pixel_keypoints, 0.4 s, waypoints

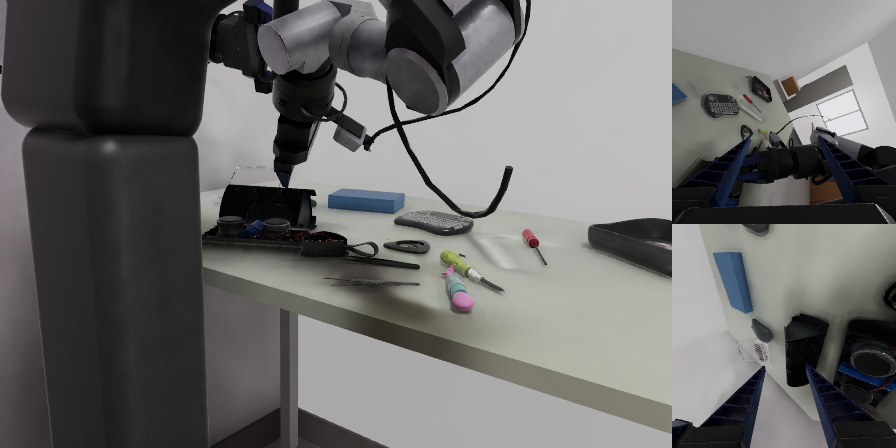R -75 -90 1032, -7 57 82, -24 79 -57, 58. L -67 -289 1050, 91 25 -32, -4 -73 -68, 102. Camera 256, 2 -97 -23

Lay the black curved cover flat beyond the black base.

R457326489462376492450431489 L402233500458196498464298502
